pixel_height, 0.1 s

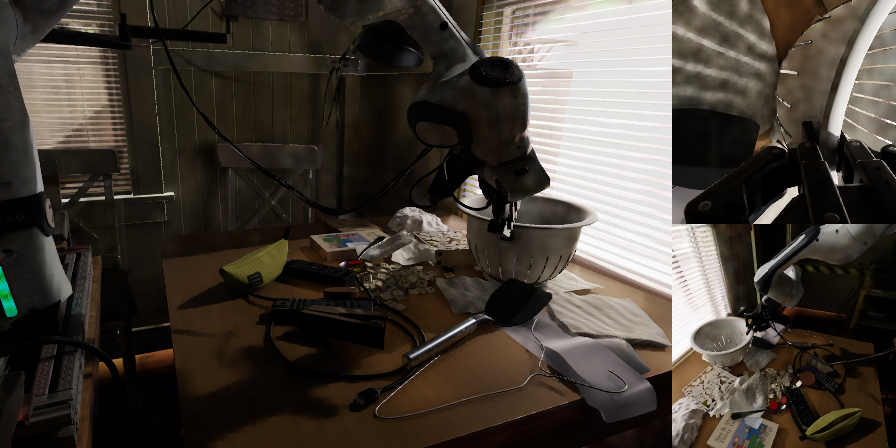R 326 247 824, 33 81 50, 45 -59 67, 14. Camera 383, 0 28 96, 100 -2 0

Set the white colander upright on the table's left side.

R508228143500500500486
